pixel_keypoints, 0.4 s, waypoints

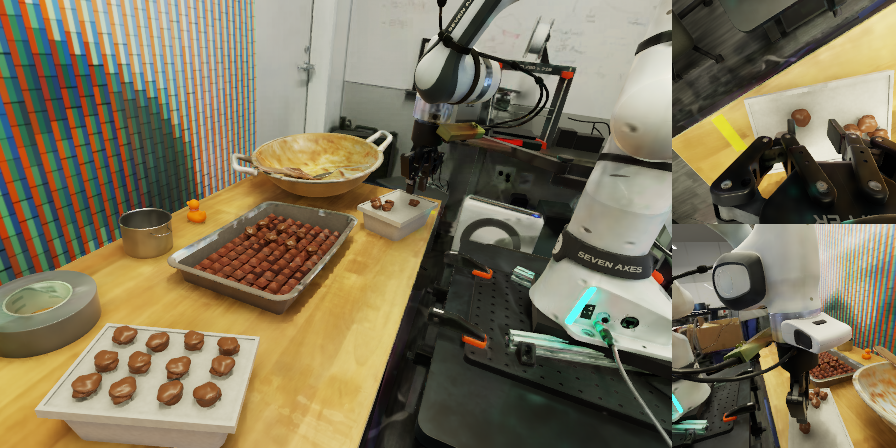R 203 -91 933, -11 90 42, -78 19 -60, 37. Camera 417, 11 -89 -44

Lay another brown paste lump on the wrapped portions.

R591373504587441502574445507
